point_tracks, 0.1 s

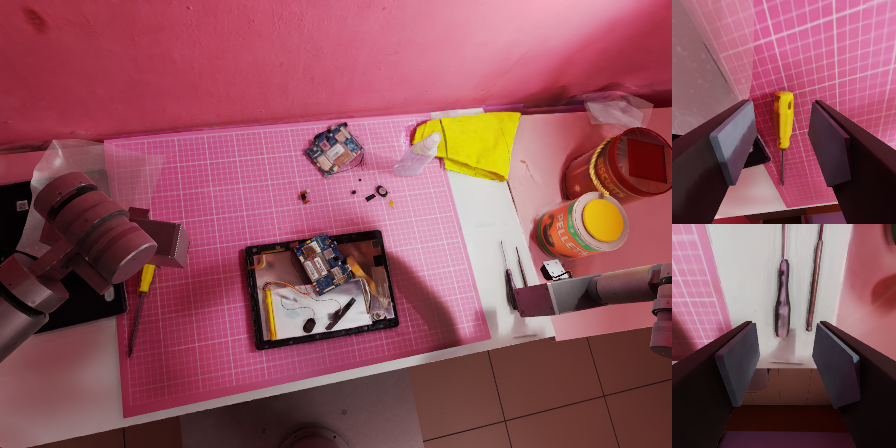R 337 127 746, -17 24 96, 97 -13 20, 41. L -293 47 665, -18 25 95, 98 14 15, 41. Camera 743, 17 -25 -95
0: (584.5, 292.2, 0.631)
1: (518.4, 301.8, 0.740)
2: (550.2, 296.0, 0.752)
10: (119.5, 237.7, 0.551)
11: (163.6, 257.7, 0.670)
12: (121.6, 252.4, 0.661)

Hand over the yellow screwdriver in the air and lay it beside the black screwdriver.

0: (584.4, 292.2, 0.631)
1: (518.4, 301.9, 0.740)
2: (550.2, 296.0, 0.752)
10: (118.6, 238.8, 0.552)
11: (163.0, 258.2, 0.671)
12: (121.1, 253.0, 0.662)
